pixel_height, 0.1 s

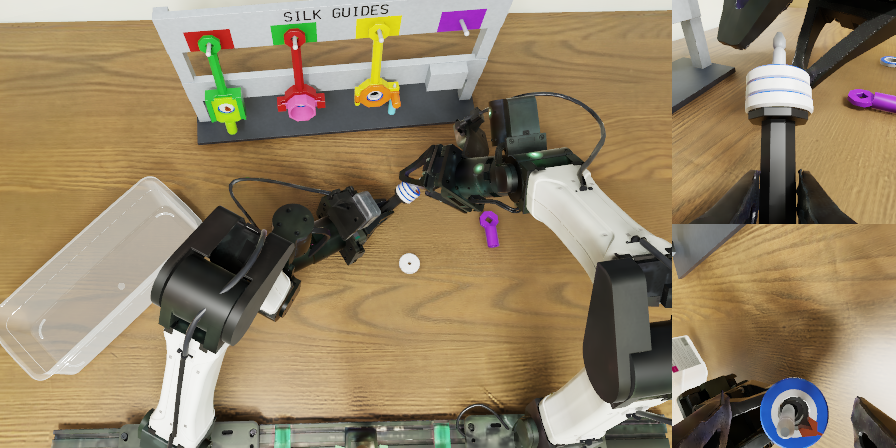R 132 805 339, -65 72 23, 71 69 -15, 57. L 77 847 310, 84 20 50, 51 2 -86, 15. Camera 904, 0 95 32, 100 0 0

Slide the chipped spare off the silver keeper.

R420183097499500500501 L383210057500500500485
